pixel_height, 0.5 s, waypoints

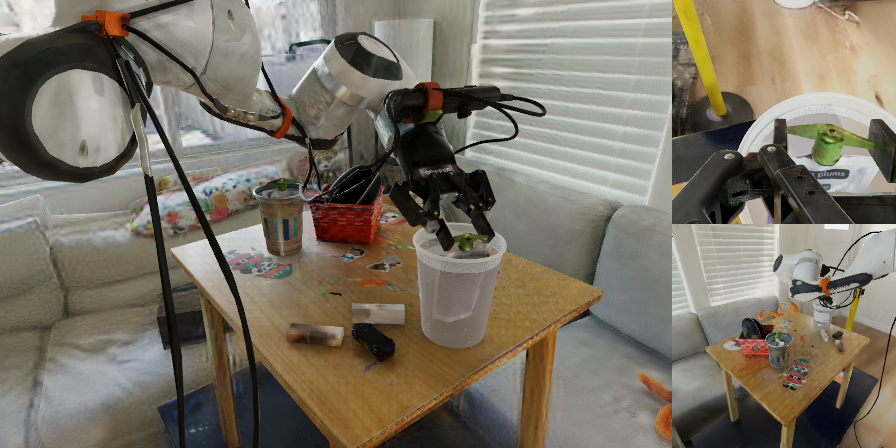R 156 242 519, 28 56 -78, -94 0 -34, 55. Camera 391, -1 39 92, 100 3 0

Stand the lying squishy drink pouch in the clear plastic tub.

R457249135503502502514
